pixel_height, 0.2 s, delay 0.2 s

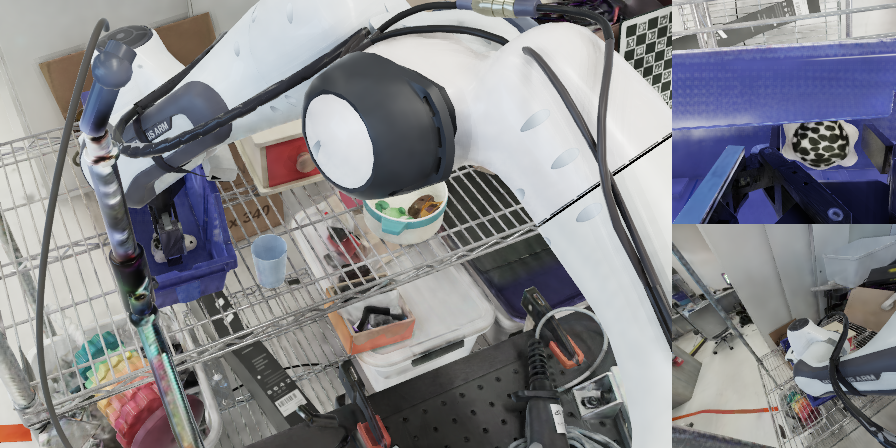R -241 839 757, -1 100 0, 34 0 -94, 68. Camera 856, 0 73 69, 100 0 0

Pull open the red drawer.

R165193123500503501499
